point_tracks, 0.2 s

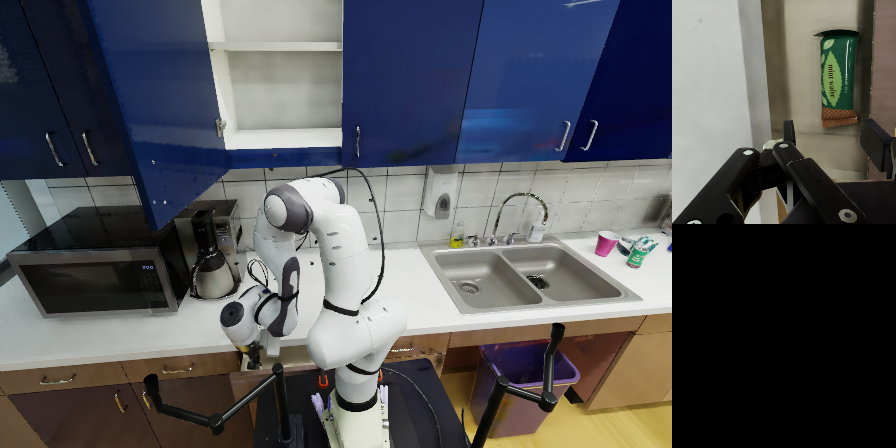R -272 468 1110, 3 66 75, 7 75 -66, 52. Camera 1120, 0 -88 -47
0: (251.5, 343.3, 1.019)
1: (260.4, 345.7, 1.133)
2: (258.5, 366.4, 1.086)

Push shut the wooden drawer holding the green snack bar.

0: (231.5, 362.9, 0.955)
1: (247.8, 359.0, 1.070)
2: (246.6, 373.5, 1.048)
